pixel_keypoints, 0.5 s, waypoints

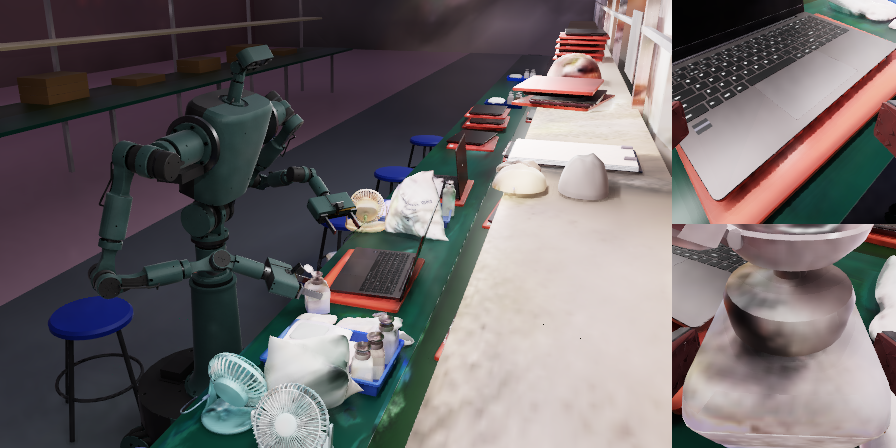R -60 183 1785, 89 32 33, 23 33 -92, 77. L 33 12 2131, 45 68 -58, -87 17 -47, 86. Camera 853, 0 -94 -34

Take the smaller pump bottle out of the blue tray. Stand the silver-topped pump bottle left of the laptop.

R418571483455581481460600485 L494470500494511499524501501
